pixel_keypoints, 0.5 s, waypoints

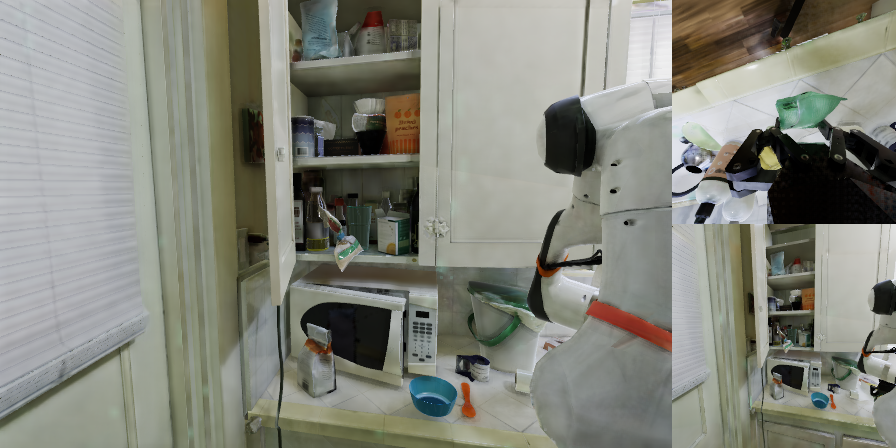R 609 409 758, 10 95 29, -87 -6 49, 69. Camera 560, -1 -99 -10

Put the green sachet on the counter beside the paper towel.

R768728517775793533749783506
